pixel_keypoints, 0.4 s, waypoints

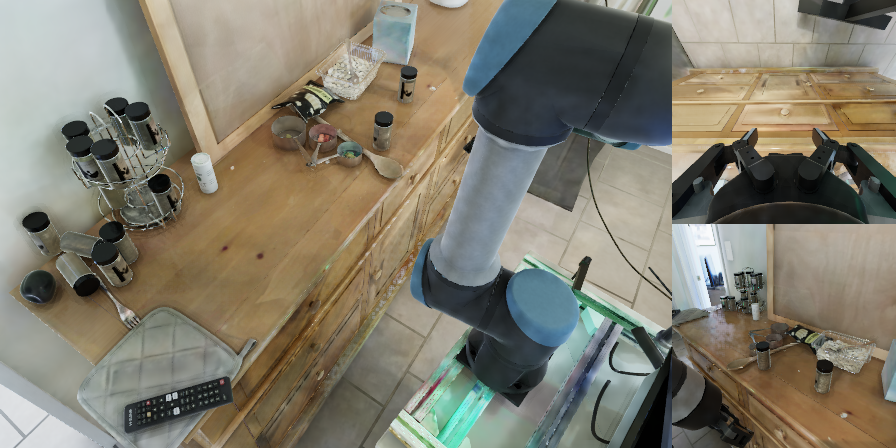R 339 -208 1103, -36 38 86, -56 65 -52, 85. Camera 1054, 0 -62 -78

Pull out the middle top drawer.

R629386639608398623591432629
